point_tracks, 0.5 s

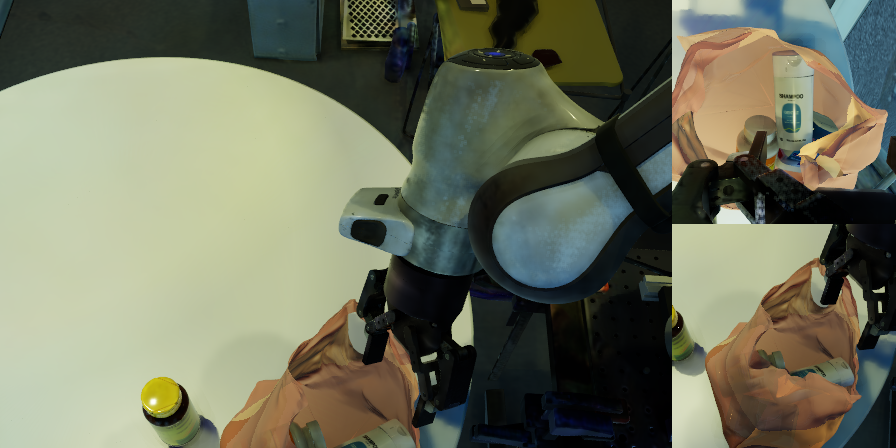R 59 167 698, -18 86 48, 48 50 -72, 87. Camera 815, 0 -54 -84
0: (424.1, 293.5, 0.641)
1: (367.9, 357.5, 0.737)
2: (426.5, 430.1, 0.660)

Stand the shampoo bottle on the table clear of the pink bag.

0: (406.2, 299.2, 0.646)
1: (347.1, 365.2, 0.737)
2: (409.0, 435.8, 0.662)
